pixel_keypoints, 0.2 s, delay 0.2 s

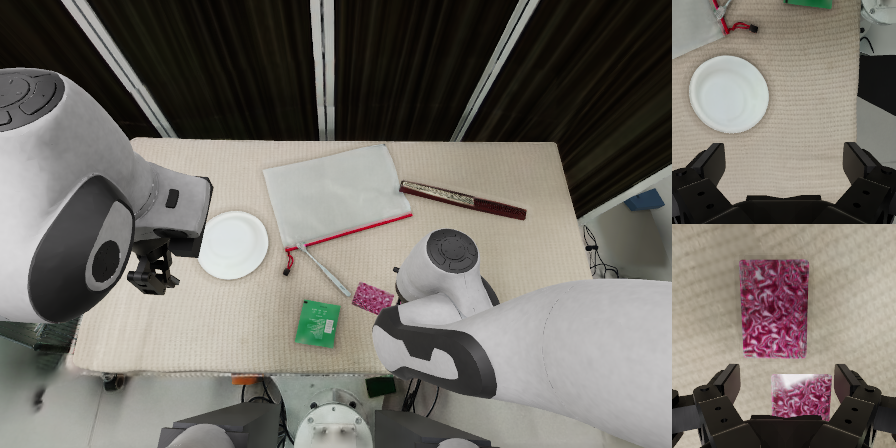R 146 164 793, -3 39 92, -36 85 -38, 70. L -235 41 543, -5 38 92, -6 92 -39, 85. Camera 835, 3 -39 -92

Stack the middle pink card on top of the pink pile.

R561587498556581497544634500
